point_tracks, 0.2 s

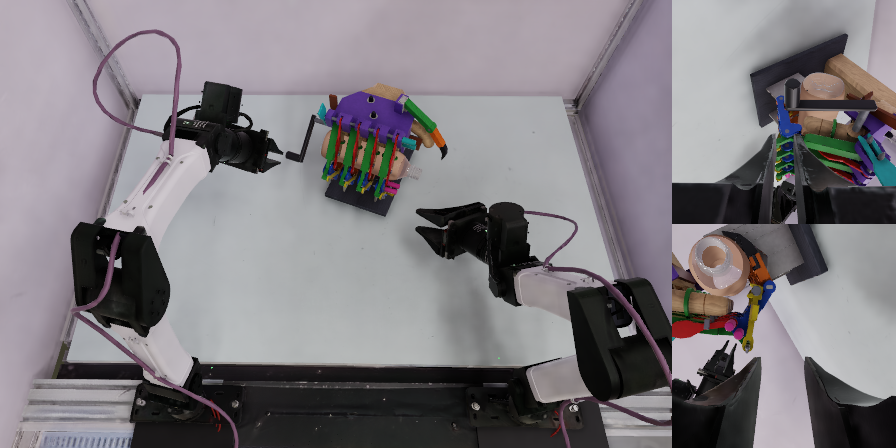R 176 -6 985, -51 -42 75, 3 86 51, 34. L -124 -134 973, 23 -7 97, 29 -95 -14, 12. Camera 958, -1 -51 -86
0: (467.3, 248.5, 0.895)
1: (425.4, 209.0, 0.972)
2: (423.9, 232.3, 0.999)
10: (248.3, 151.6, 0.857)
11: (275.0, 148.0, 0.971)
12: (270.7, 163.6, 0.976)

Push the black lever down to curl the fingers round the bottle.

0: (467.3, 248.4, 0.895)
1: (425.4, 208.8, 0.971)
2: (423.9, 232.2, 0.999)
10: (248.0, 149.9, 0.854)
11: (275.3, 145.8, 0.967)
12: (270.9, 161.3, 0.972)
